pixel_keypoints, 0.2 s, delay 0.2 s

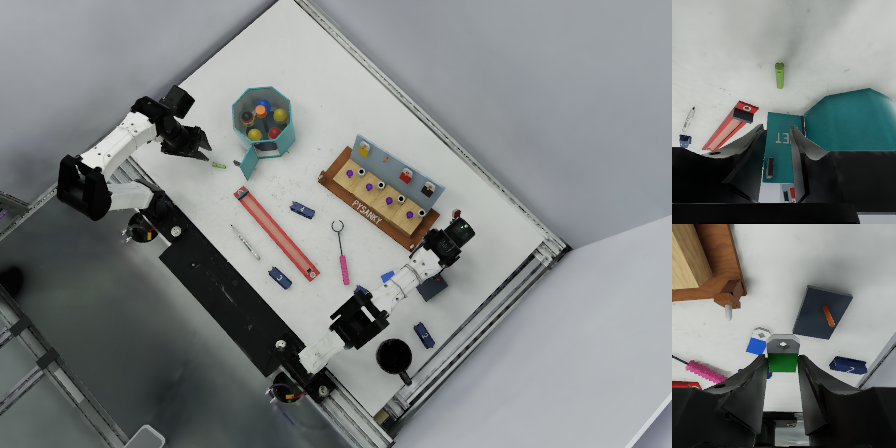R 234 110 1397, 10 13 99, 73 67 -16, 29. L -370 -199 1464, 13 25 96, 22 -95 22, 27. Camera 1487, 0 -22 -98

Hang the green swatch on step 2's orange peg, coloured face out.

R573531496574522493580530497 L352368500371385499367404501
